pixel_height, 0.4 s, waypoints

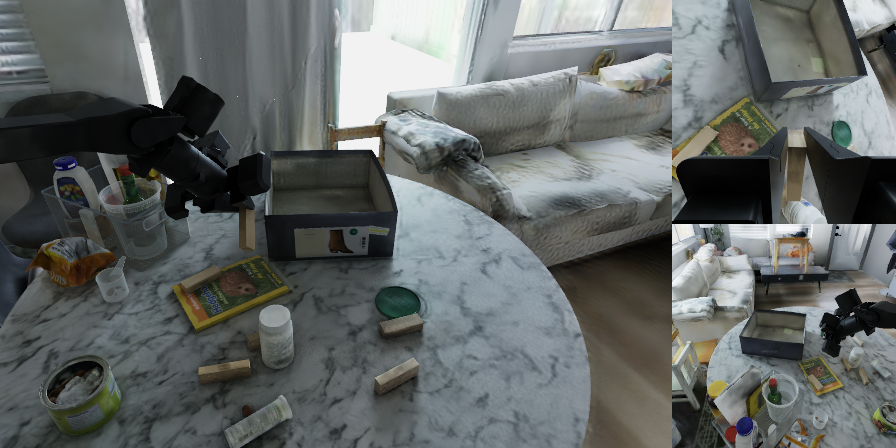R -148 378 607, 44 77 47, 89 -42 -16, 12. Camera 565, 1 56 83, 100 -2 0

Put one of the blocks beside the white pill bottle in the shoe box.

R253129280545488481488
